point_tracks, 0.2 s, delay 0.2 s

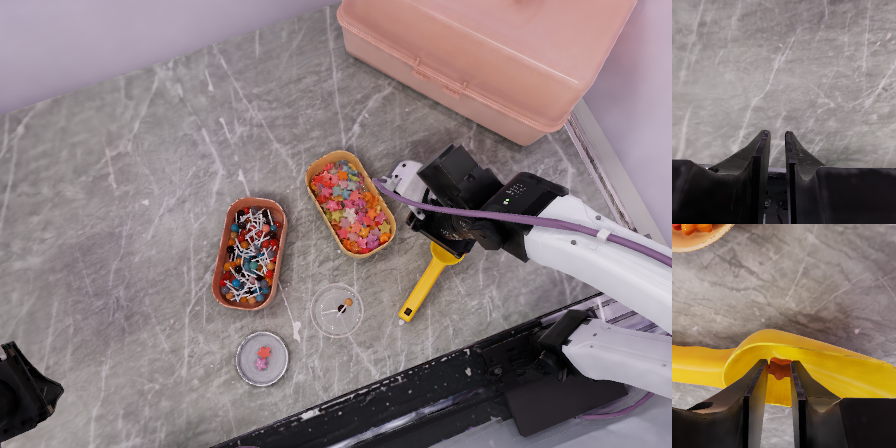R 178 20 710, -19 6 98, 54 -83 16, 18. L -379 218 569, -14 -11 98, 92 -39 8, 13. Camera 752, -1 -24 -97
0: (482.6, 233.0, 0.593)
1: (438.5, 245.8, 0.707)
2: (450.0, 226.7, 0.713)
10: (-12.4, 445.9, 0.450)
11: (59.5, 384.4, 0.570)
12: (35.1, 395.1, 0.567)

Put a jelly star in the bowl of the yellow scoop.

0: (477.9, 233.0, 0.607)
1: (440.4, 248.2, 0.722)
2: (449.7, 232.9, 0.727)
10: (-12.3, 445.7, 0.450)
11: (59.2, 384.4, 0.570)
12: (35.5, 394.8, 0.567)
